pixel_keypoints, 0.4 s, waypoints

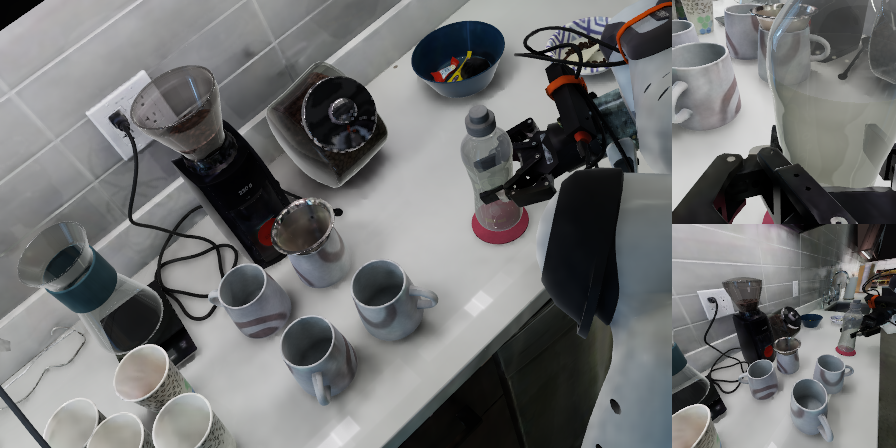R 221 -63 956, -81 37 46, 0 -78 62, 61. Camera 846, -31 -59 -75

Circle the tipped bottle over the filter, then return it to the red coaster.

R680359458613449462612432448
